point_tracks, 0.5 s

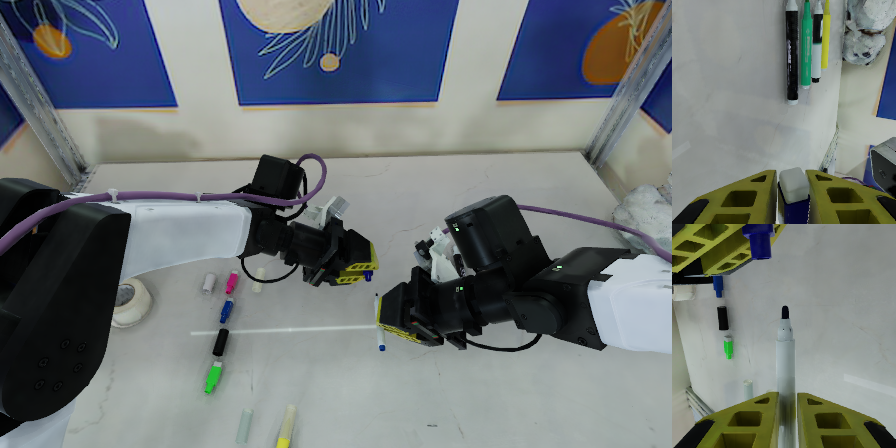R 65 130 522, -69 33 64, 70 52 49, 8. L 52 65 593, 89 31 32, 45 -60 -66, 13. Camera 560, 0 -68 -73
0: (466.5, 303.0, 0.445)
1: (377.8, 317.3, 0.515)
2: (391.4, 325.8, 0.528)
10: (296.6, 243.2, 0.554)
11: (376.0, 261.2, 0.582)
12: (365.0, 272.6, 0.603)

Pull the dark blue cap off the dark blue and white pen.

0: (476.6, 221.6, 0.513)
1: (422.0, 256.7, 0.608)
2: (433.3, 260.0, 0.613)
10: (249.3, 229.7, 0.519)
11: (306.6, 274.3, 0.589)
12: (295.7, 277.8, 0.598)
